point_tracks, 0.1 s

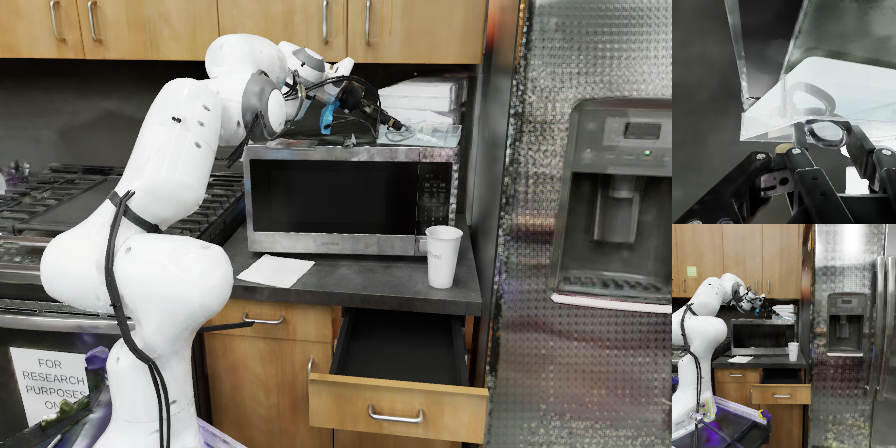R 152 -252 1408, 86 46 21, -5 -34 94, 36. Camera 608, 0 -94 -35
0: (355.6, 100.6, 1.382)
1: (397.8, 126.5, 1.382)
2: (394.5, 122.6, 1.434)

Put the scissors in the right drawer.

0: (355.1, 100.8, 1.384)
1: (396.5, 125.2, 1.400)
2: (395.3, 123.7, 1.419)
